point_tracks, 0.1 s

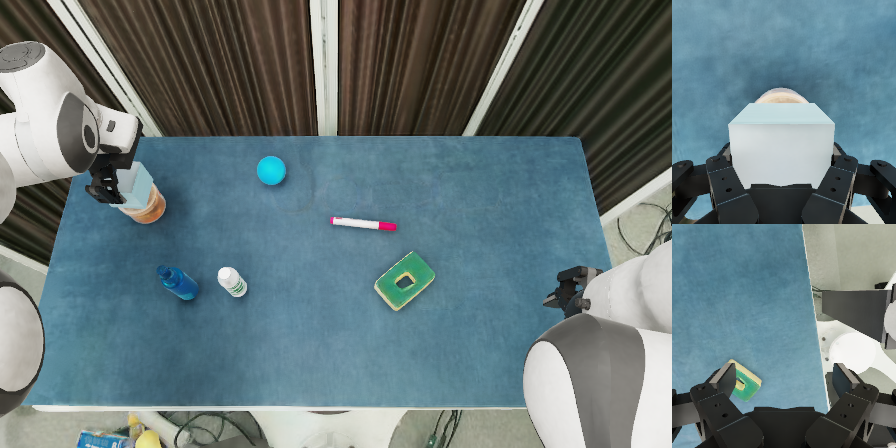R 277 147 560, -1 38 92, -19 91 -38, 85. L -418 -82 862, -2 41 91, -6 91 -41, 65. Camera 877, -2 -38 -93
0: (606.2, 322.4, 0.449)
1: (552.2, 299.1, 0.579)
2: (552.2, 381.6, 0.540)
10: (94.8, 147.7, 0.752)
11: (118.5, 201.6, 0.844)
12: (129.8, 164.1, 0.879)

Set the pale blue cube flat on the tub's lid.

10: (94.8, 151.9, 0.757)
11: (123.0, 194.3, 0.859)
12: (129.0, 174.1, 0.876)
